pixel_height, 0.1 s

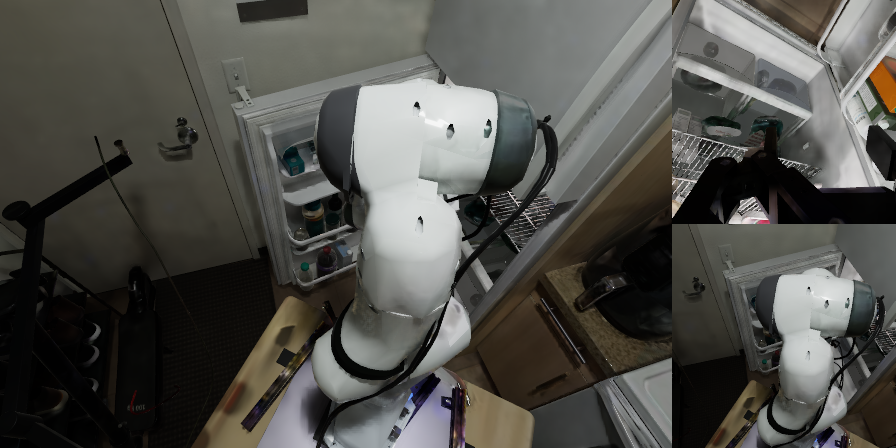R 240 792 606, 22 90 38, -75 -9 65, 68. Camera 950, 0 80 60, 100 0 0

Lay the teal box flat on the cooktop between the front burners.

R387209158501466492500
